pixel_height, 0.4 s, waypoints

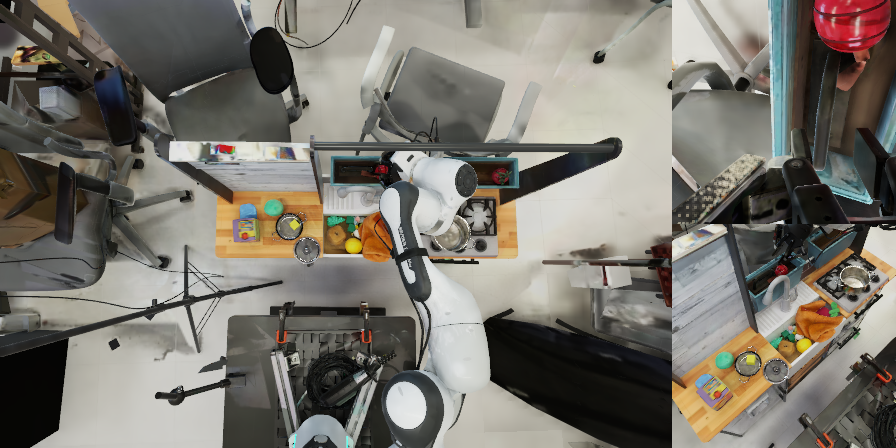R 130 958 270, -43 85 32, -1 35 -94, 31. Camera 1308, 0 99 10, 100 0 0

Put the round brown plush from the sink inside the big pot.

R375192389493503486499
